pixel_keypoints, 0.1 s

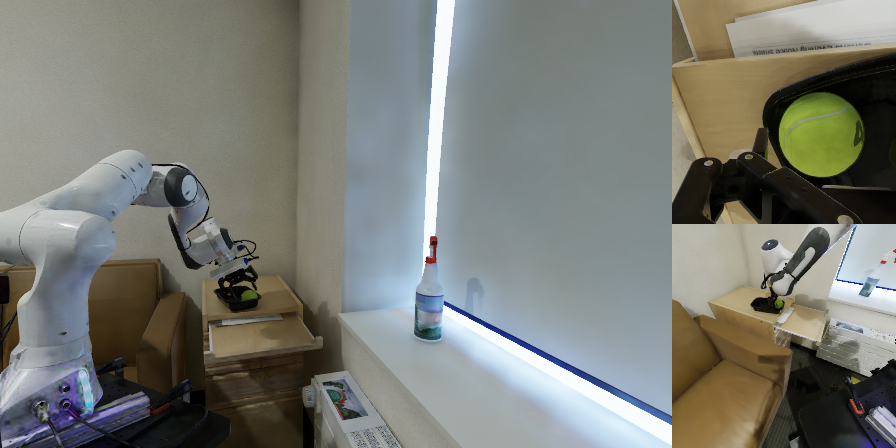R -362 285 1542, 36 87 33, -92 40 -4, 88. Camera 520, 1 -99 -12

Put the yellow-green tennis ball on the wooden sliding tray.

R400573506425601506401618507
